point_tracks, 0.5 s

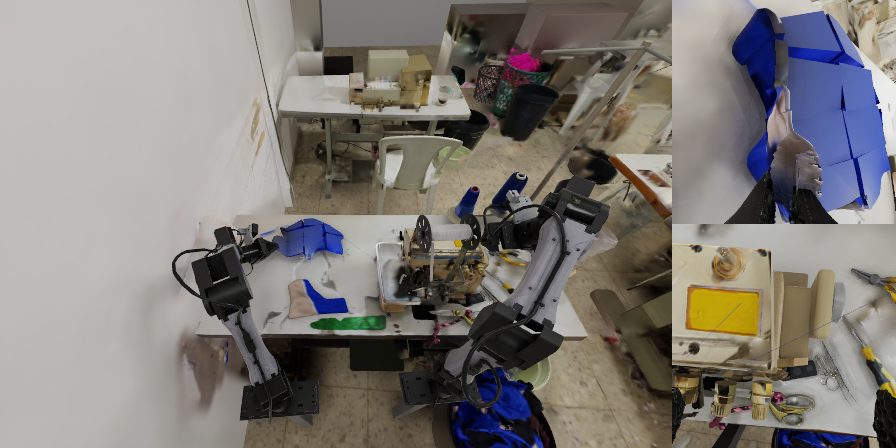R 428 43 713, -2 22 98, 100 -4 3, 94. L -226 84 1024, 65 -15 74, 63 -44 -64, 9. Camera 895, -2 -63 -78
0: (535.5, 231.7, 0.596)
1: (480.0, 241.4, 0.711)
2: (523.2, 239.7, 0.715)
10: (246.0, 254.2, 0.935)
11: (276.9, 245.1, 1.015)
12: (273.1, 248.2, 1.034)

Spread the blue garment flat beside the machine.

0: (535.5, 231.7, 0.596)
1: (479.9, 241.4, 0.711)
2: (523.2, 239.7, 0.714)
10: (247.0, 256.5, 0.937)
11: (277.7, 247.2, 1.015)
12: (275.3, 249.3, 1.029)
